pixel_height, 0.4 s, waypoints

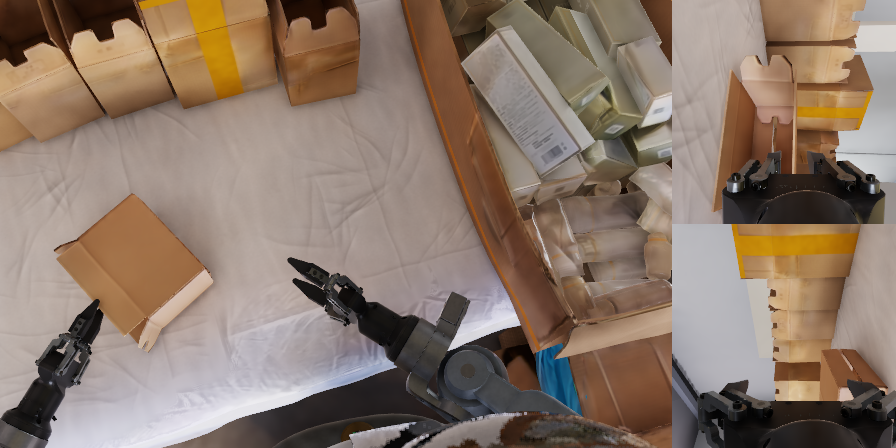R -65 906 254, -85 0 53, 0 100 -1, 103. L -359 984 214, 40 7 91, 3 -100 7, 29. Camera 1071, 0 94 33, 100 0 0

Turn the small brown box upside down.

R290270165500500500500 L115280085501500500492
